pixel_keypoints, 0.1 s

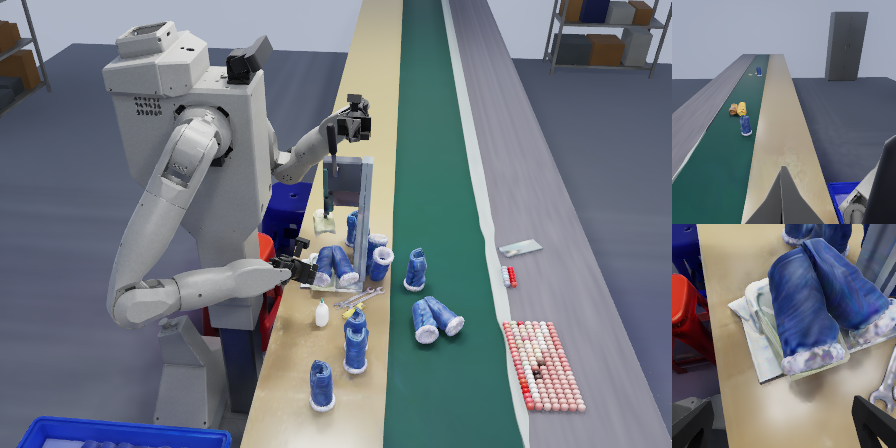R -109 149 1963, 27 5 96, 92 30 -27, 85. L 42 -249 1725, -15 56 -82, -99 -9 13, 0. Camera 1381, 0 -83 -56

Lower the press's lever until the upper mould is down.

R455569500451559501483575500 L515347500507372500514372500
